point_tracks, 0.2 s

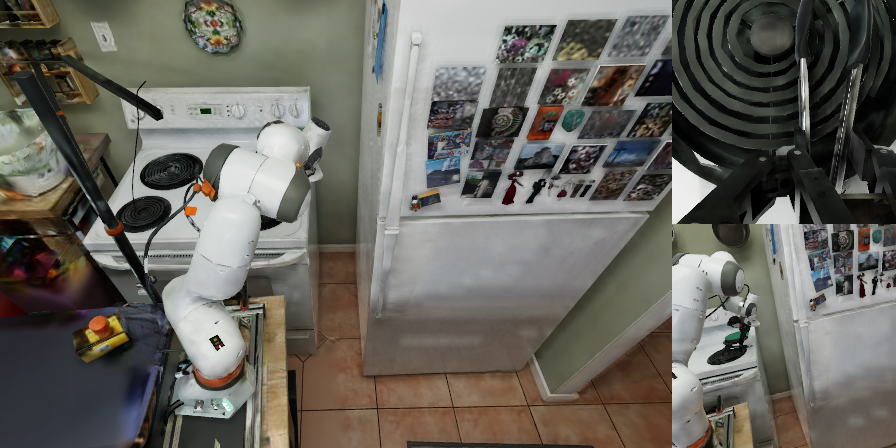R -196 -101 1349, -44 61 66, 7 -71 70, 34. Camera 925, 0 -70 -72
0: (294.6, 173.8, 1.270)
1: (281.6, 201.5, 1.330)
2: (284.2, 191.8, 1.368)

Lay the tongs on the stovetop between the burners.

0: (294.1, 174.3, 1.266)
1: (282.4, 198.9, 1.340)
2: (283.3, 195.3, 1.354)
